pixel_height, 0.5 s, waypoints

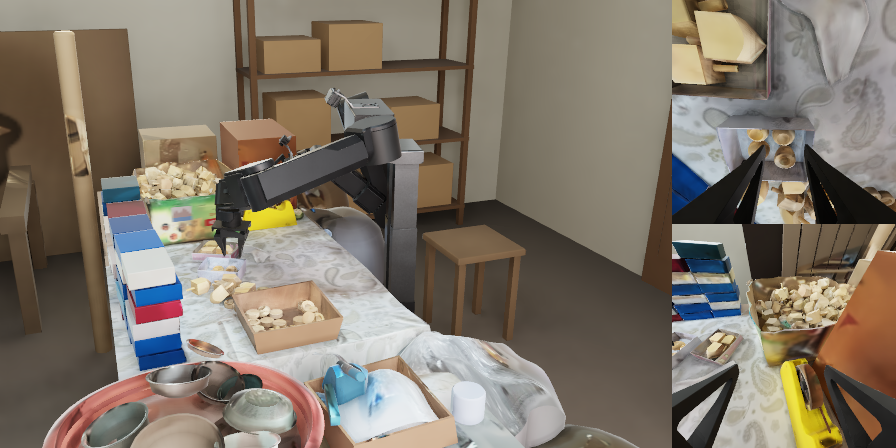R -216 620 2173, -93 37 -8, -10 -3 99, 99. L -300 754 1825, -3 100 4, 100 3 -9, 43. Base. Camera 816, 0 34 94, 100 0 0

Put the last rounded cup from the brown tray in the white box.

R271175197500500500500 L237235118502500501499 B500500500
